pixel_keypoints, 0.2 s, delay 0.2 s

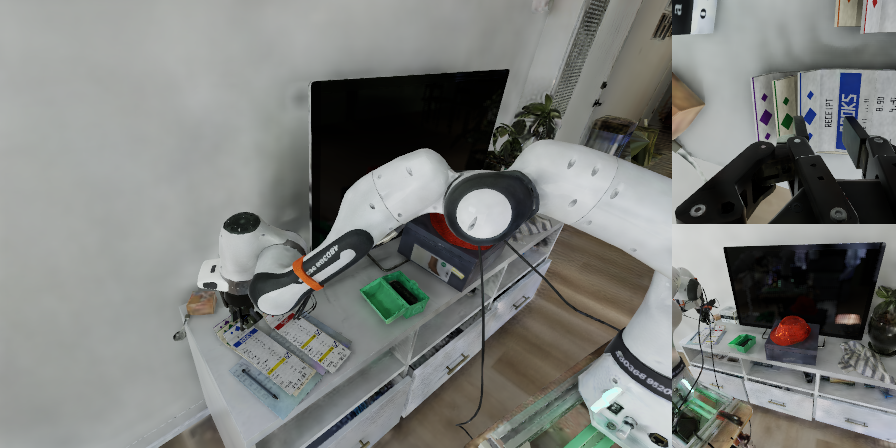R -250 255 845, -20 75 63, 76 52 -39, 32. Camera 731, 5 -85 -53

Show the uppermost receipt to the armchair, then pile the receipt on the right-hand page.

R403603501396637498407655503
